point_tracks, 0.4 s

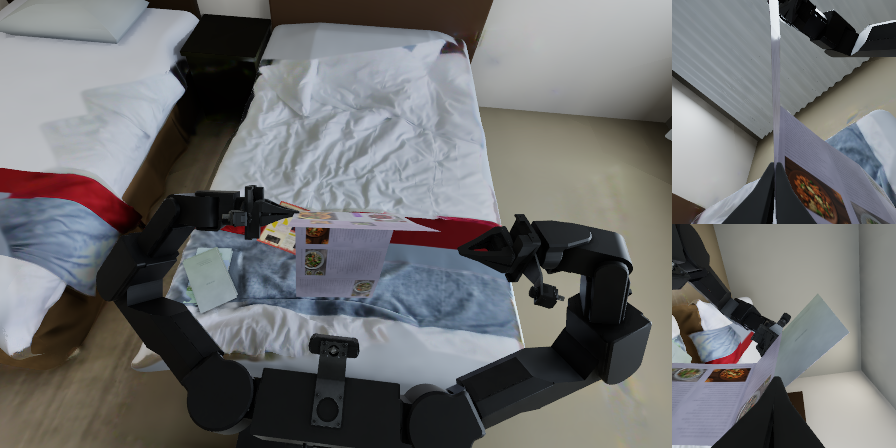R 210 43 579, -100 3 -5, 1 -71 -70, 0. L -84 -22 710, 100 3 7, -4 99 16, 1. Camera 1152, 3 -57 -82
0: (538.0, 248.2, 0.584)
1: (464.3, 254.9, 0.586)
2: (467.6, 246.7, 0.572)
10: (231.9, 211.1, 0.701)
11: (293.3, 218.3, 0.711)
12: (293.5, 207.8, 0.708)

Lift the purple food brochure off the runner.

0: (538.3, 248.0, 0.584)
1: (464.6, 254.6, 0.585)
2: (467.9, 246.5, 0.571)
10: (232.4, 209.1, 0.701)
11: (293.8, 216.3, 0.710)
12: (294.0, 206.3, 0.707)
